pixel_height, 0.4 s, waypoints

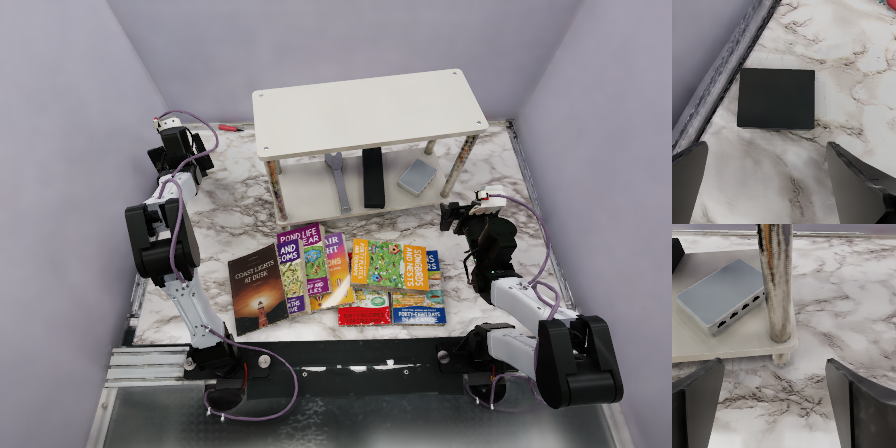R 321 799 500, -9 12 99, 100 0 9, 78. L -426 838 660, -43 52 74, 87 1 49, 86. Camera 945, 0 87 49, 100 0 0

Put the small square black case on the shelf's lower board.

R460205146500500500499 L184160093503506500501
